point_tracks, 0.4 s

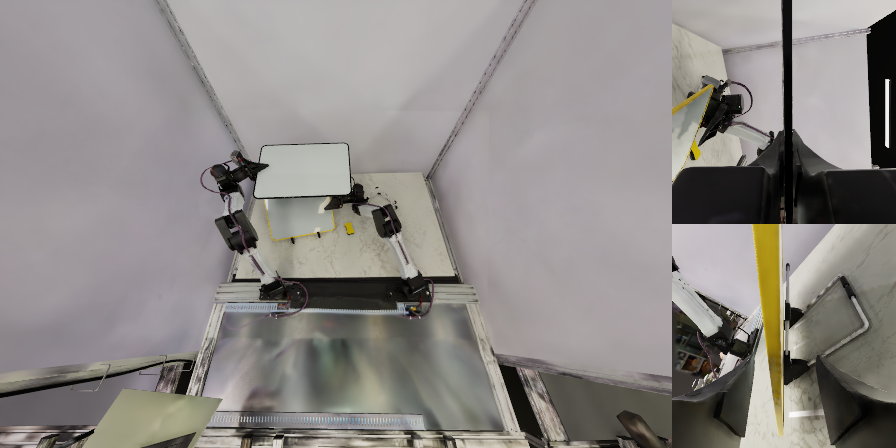R -54 -93 1043, -98 13 -12, -13 -8 99, 56. L -322 -264 858, 78 -58 23, -3 -40 -92, 4. Camera 949, -2 -50 -86
0: (347.4, 204.8, 1.058)
1: (326.9, 207.2, 1.006)
2: (325.8, 207.4, 1.081)
10: (241.9, 180.1, 0.830)
11: (264.4, 164.3, 0.847)
12: (266.4, 167.9, 0.869)

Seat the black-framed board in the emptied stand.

0: (353.0, 204.3, 1.032)
1: (330.9, 206.8, 0.987)
2: (331.6, 207.0, 1.084)
10: (241.9, 180.1, 0.830)
11: (264.6, 164.6, 0.848)
12: (266.2, 167.5, 0.867)
